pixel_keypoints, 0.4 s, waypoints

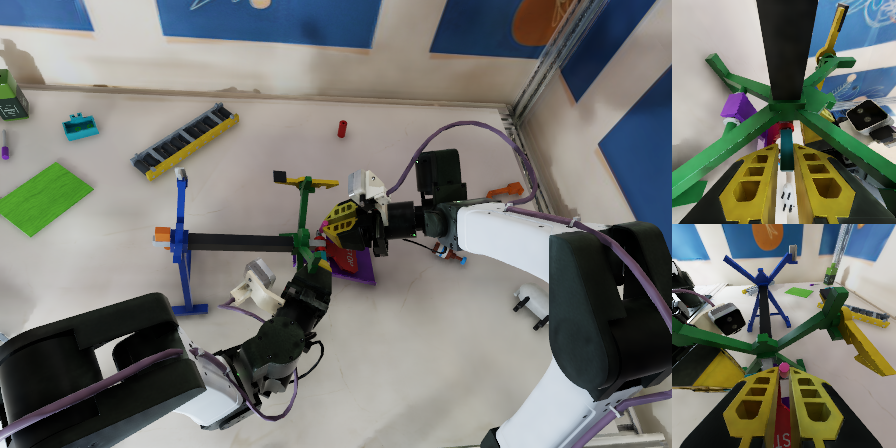R -10 4 698, -98 9 20, 4 -83 56, 8. L -25 67 690, 34 -72 60, 29 -52 -80, 12. Camera 699, 12 -53 -84

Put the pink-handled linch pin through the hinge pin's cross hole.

R566498512491516516492500509 L453663500486560507483568493
